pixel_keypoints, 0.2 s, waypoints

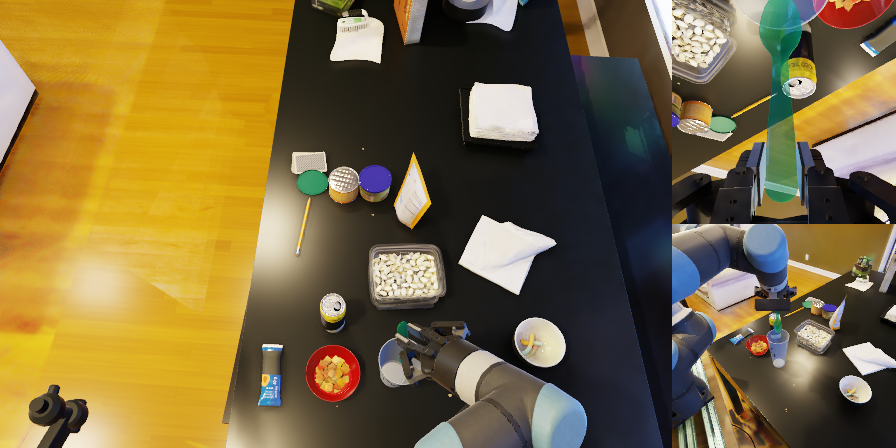R 126 191 777, -44 -13 89, -77 57 -29, 19. Camera 1116, 0 -46 -89

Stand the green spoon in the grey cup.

R620714557579667546571678553
